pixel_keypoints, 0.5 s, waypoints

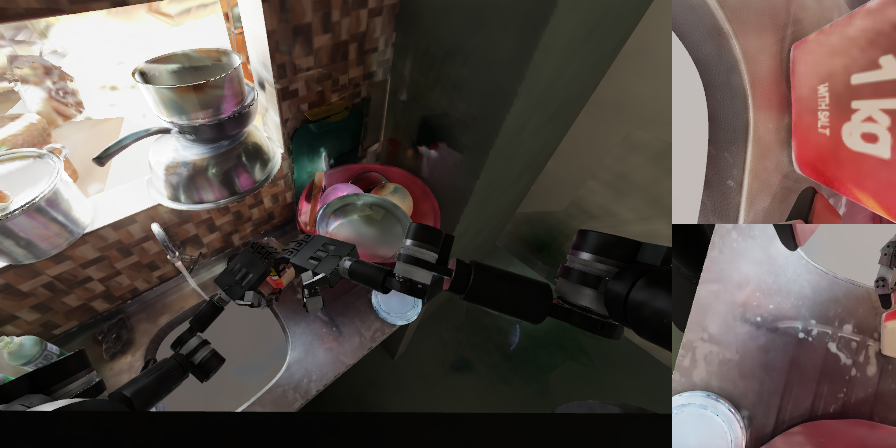R -63 188 766, -76 63 17, 1 -25 97, 112, tips -36 85 167, 54 203 221, 53 231 197, 53 250 165. L -183 189 943, 97 19 12, -4 66 -75, 46, tips -23 -99 157, -29 -144 160, -36 -166 136, -35 -184 108. Base. Camera 862, -1 -66 -75

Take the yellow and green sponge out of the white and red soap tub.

R509563514473622521477588509i500500500m500500500r500500500 L407577500442597504446577496t500500501i500499500m500500500r500501500 B500500500
